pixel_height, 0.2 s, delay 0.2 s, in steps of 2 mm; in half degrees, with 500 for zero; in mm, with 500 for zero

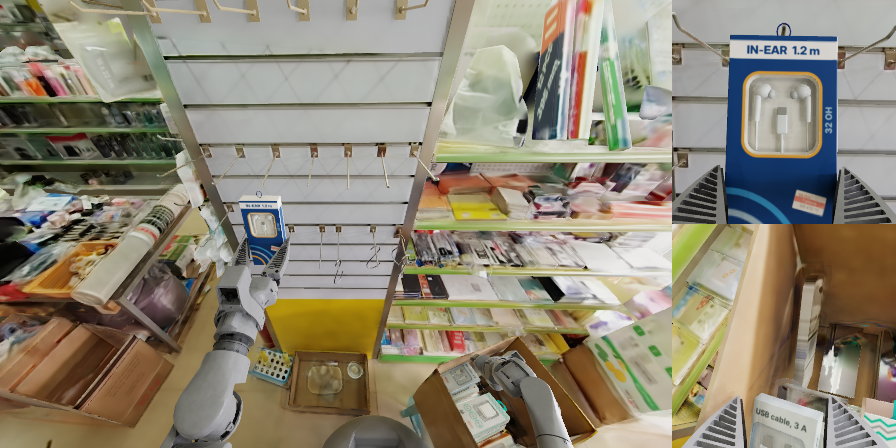R 558 1052 320, 23 91 34, 49 19 -85, 66. L -178 428 410, 2 3 100, 100 0 -2, 93. Camera 1901, -1 66 75, 100 1 0

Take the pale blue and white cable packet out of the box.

R482364411502517505485 L267236742502499501497
